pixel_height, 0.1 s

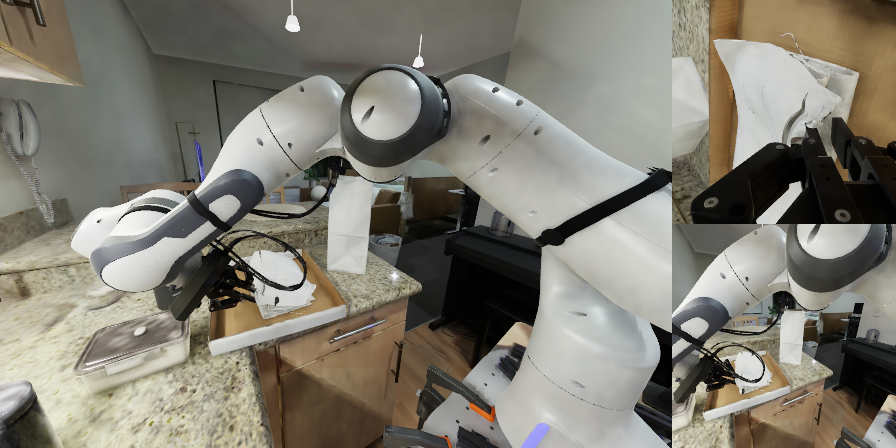R -209 353 499, 59 67 44, -52 74 -43, 18. Camera 418, 1 29 96, 100 -2 0

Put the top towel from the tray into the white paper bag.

R256284097492497501482
